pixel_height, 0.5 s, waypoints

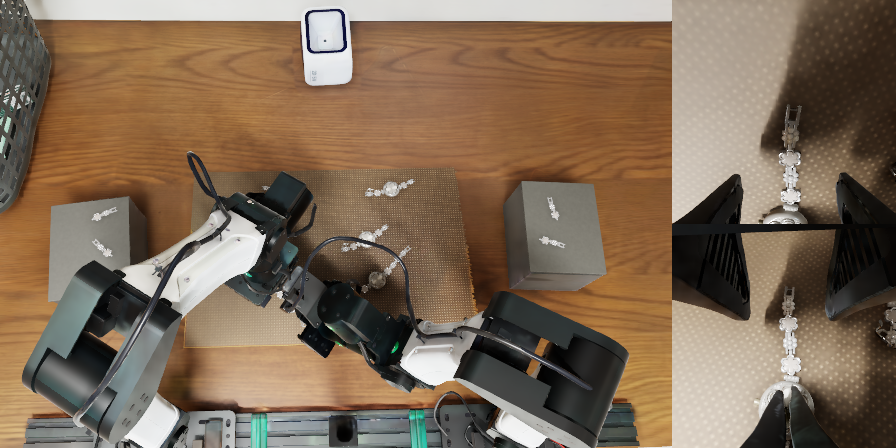R -37 880 201, -66 62 42, 53 -1 85, 3. L -83 868 234, 0 100 -1, 54 1 84, 43. Camera 903, 3 93 36, 100 -3 0

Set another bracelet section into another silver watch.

R291300033503500504499 L266280036500500500501
